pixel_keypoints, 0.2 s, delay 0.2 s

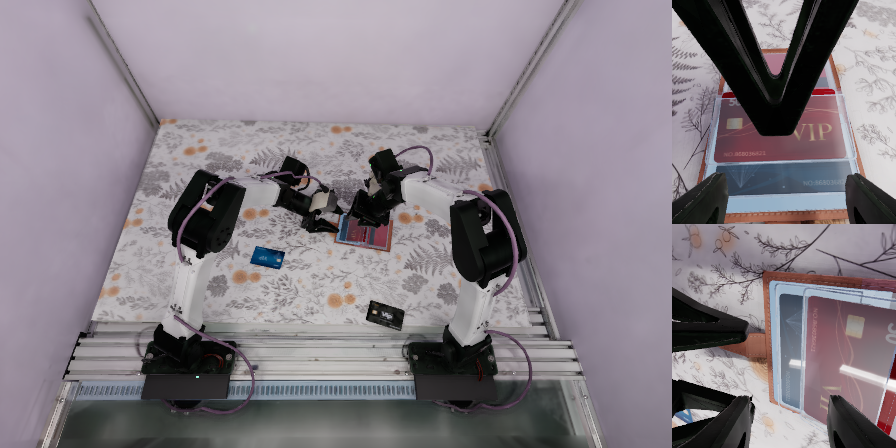R 53 -12 920, -51 36 78, 84 39 37, 38. L 3 -10 936, 86 39 33, -20 85 -48, 58. Camera 850, 4 -49 -87

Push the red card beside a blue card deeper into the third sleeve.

R543475484523496515538501496 L464476526498517531503486527
